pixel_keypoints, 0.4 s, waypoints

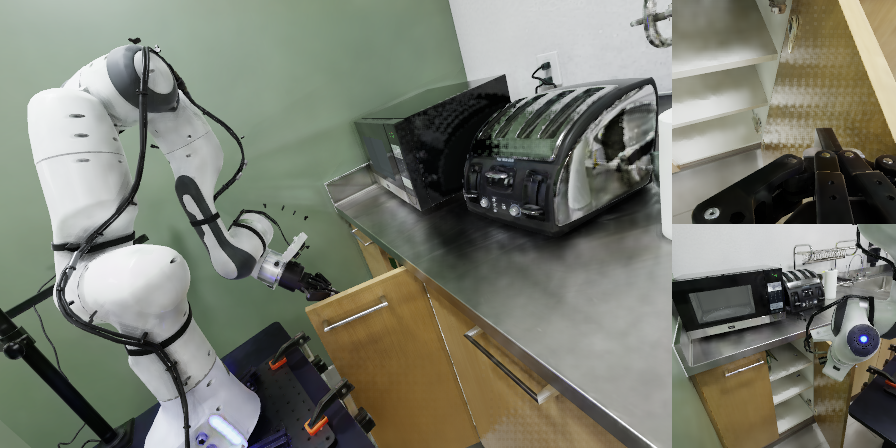R 9 195 870, 92 40 0, -11 26 -96, 0. Camera 658, -38 -86 -34

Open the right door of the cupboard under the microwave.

R458590449502613455501620444
